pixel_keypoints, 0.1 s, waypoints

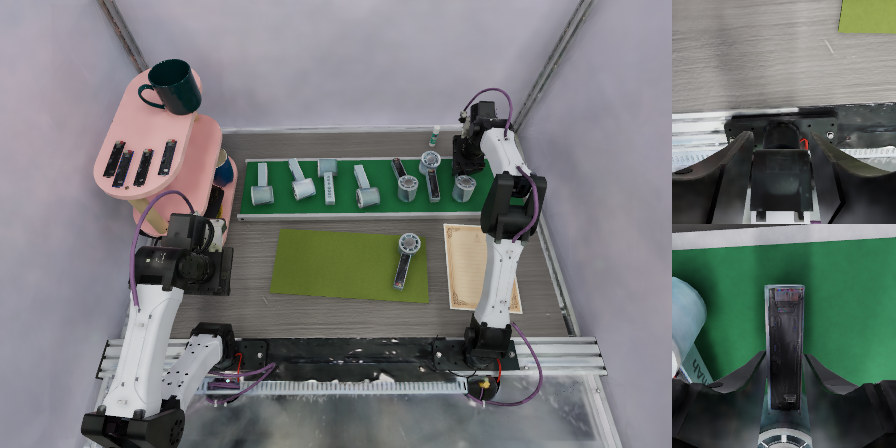R 378 -161 1121, 2 12 99, 100 4 -2, 29. L -268 142 822, 4 17 98, 100 3 -4, 46. Camera 966, -2 -49 -87

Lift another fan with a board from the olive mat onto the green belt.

R639402496619417496631417496 L359594499396595499364594500
